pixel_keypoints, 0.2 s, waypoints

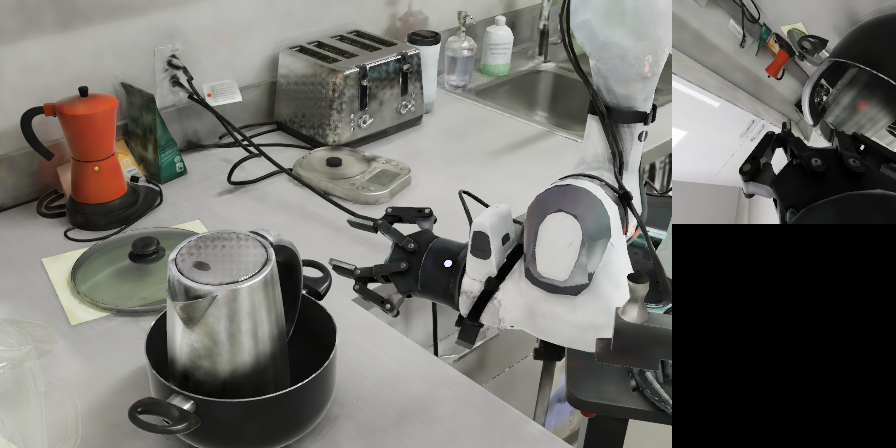R 12 24 1016, -85 -23 48, -39 88 -28, 54. Camera 751, 0 -87 -50

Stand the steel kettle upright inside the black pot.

R600566499522490498500564500
